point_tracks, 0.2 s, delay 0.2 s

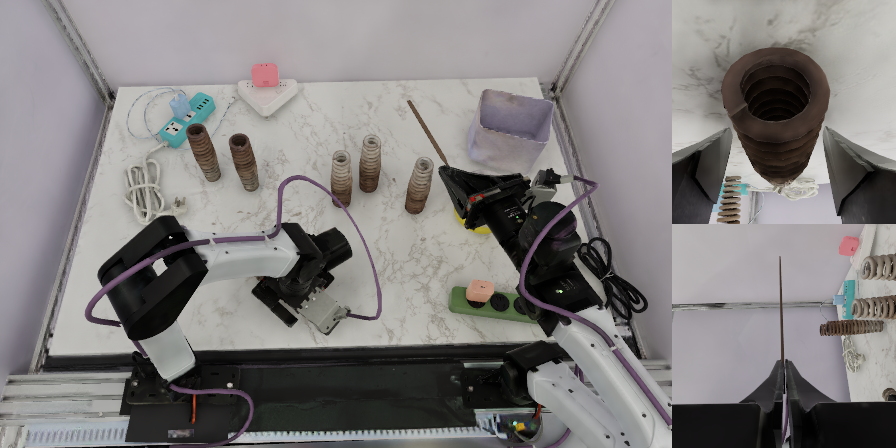R 182 -82 775, -37 -80 47, 1 50 86, 3. L -117 117 990, -16 36 92, -63 67 -38, 75. Camera 936, -1 -49 -87
0: (490.3, 233.4, 0.719)
1: (452.1, 168.1, 0.766)
2: (449.4, 176.5, 0.785)
10: (281.6, 264.7, 0.879)
11: (261.7, 298.8, 0.972)
12: (293.7, 265.0, 1.008)

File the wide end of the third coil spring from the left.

0: (490.4, 233.2, 0.718)
1: (452.0, 168.4, 0.766)
2: (449.6, 175.9, 0.784)
10: (278.4, 251.8, 0.841)
11: (260.9, 292.9, 0.929)
12: (288.1, 253.6, 0.969)
